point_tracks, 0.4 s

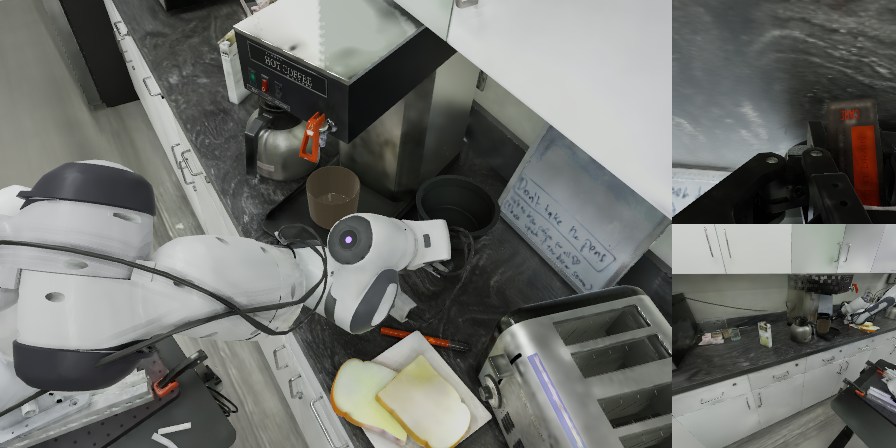R 196 55 993, 52 9 85, -66 -58 47, 26. Camera 830, 0 -64 -77
0: (412.1, 249.1, 0.892)
1: (445.7, 259.3, 0.982)
2: (427.9, 245.1, 1.004)

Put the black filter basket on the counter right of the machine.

0: (411.9, 252.9, 0.902)
1: (440.3, 258.4, 0.999)
2: (432.6, 252.2, 1.008)
